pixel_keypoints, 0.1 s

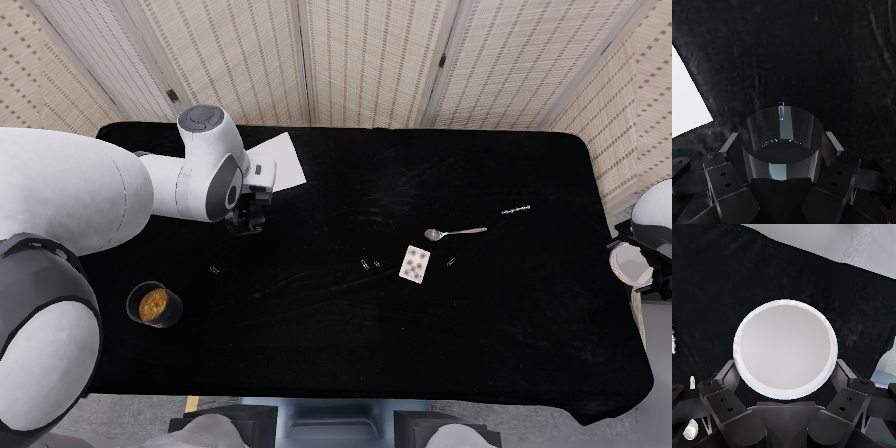R 547 80 677, 1 41 91, 28 87 -40, 82. L -202 -28 847, 1 41 91, -6 91 -41, 70. Camera 861, -1 -41 -91

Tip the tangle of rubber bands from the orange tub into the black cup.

R843529500780542489799587512 L401443498412497507416467489
